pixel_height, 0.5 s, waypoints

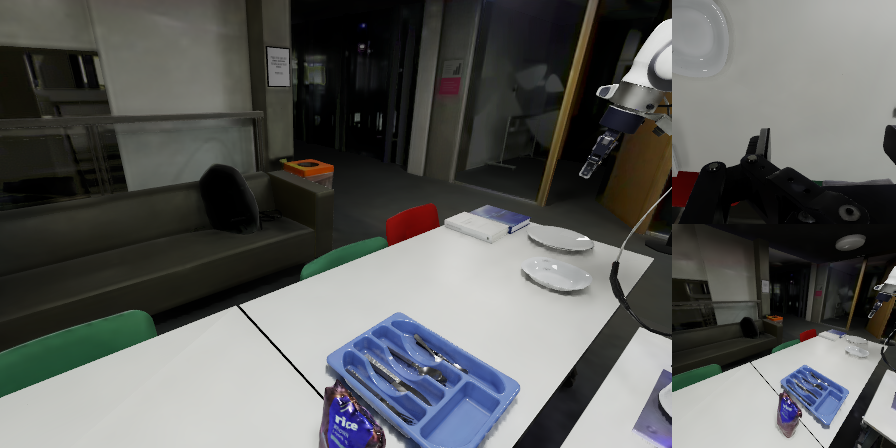R 645 202 860, -17 97 18, -68 2 -73, 86. Camera 654, 1 38 92, 100 -3 0

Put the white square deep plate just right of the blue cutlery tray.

R558232258525518451440
